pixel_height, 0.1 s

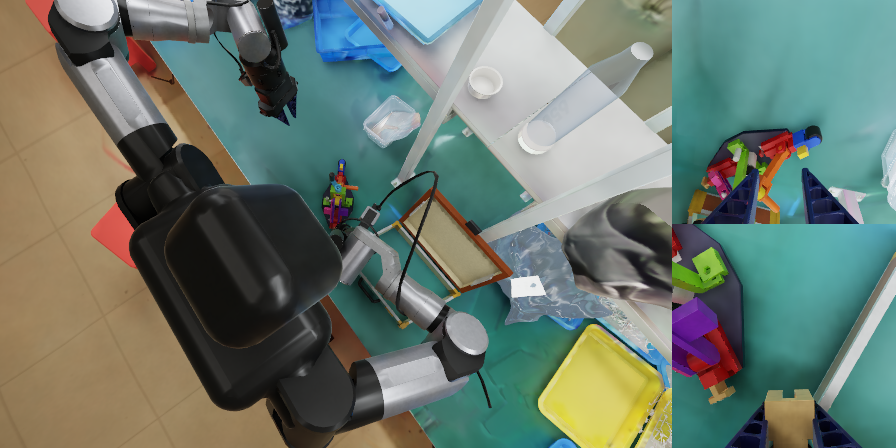R 52 955 183, 7 92 38, 84 15 -52, 26. L -134 805 495, 14 99 -10, 58 0 82, 28. Camera 1044, 0 97 23, 100 0 0

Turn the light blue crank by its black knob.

R340230087500468489474 L290119240500500500501
